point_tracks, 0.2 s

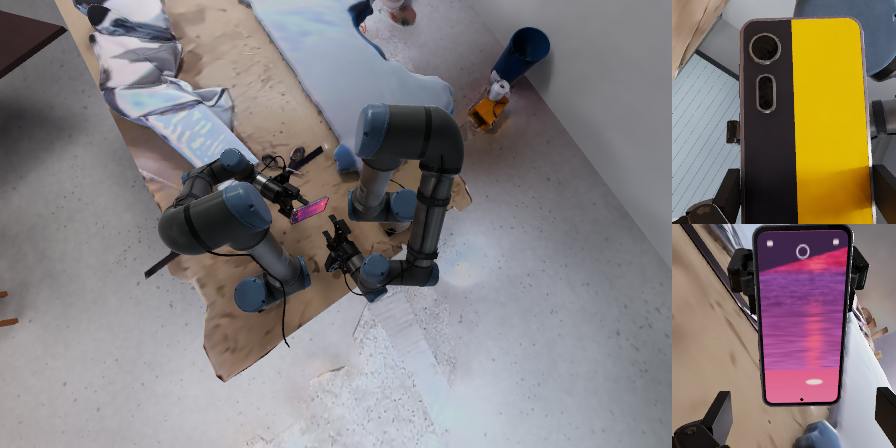R -32 -3 1001, -53 -73 44, 27 -63 -73, 87. L -115 -46 1001, 84 52 -14, 27 -63 -73, 78. Camera 1163, 0 -15 -99
0: (345.1, 248.5, 0.948)
1: (323.9, 232.2, 1.040)
2: (331.1, 213.6, 0.961)
10: (278.1, 194.8, 1.018)
11: (307.3, 202.1, 0.966)
12: (302.2, 220.0, 1.037)

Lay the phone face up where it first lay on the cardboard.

0: (341.7, 245.1, 0.952)
1: (320.9, 229.1, 1.044)
2: (327.9, 210.4, 0.965)
10: (278.1, 194.7, 1.018)
11: (306.3, 205.9, 0.980)
12: (303.3, 216.5, 1.022)
